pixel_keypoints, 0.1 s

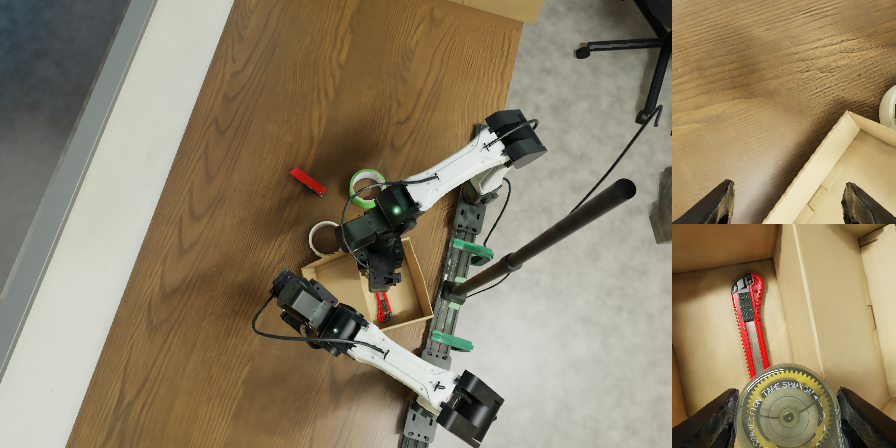R 84 104 1190, -7 65 76, -99 4 -13, 47. L -81 165 1156, -38 -10 92, 64 -74 18, 55. Camera 1322, 0 -24 -97

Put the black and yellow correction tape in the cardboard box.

R554522490550576484540577487 L482635500475592500451635499
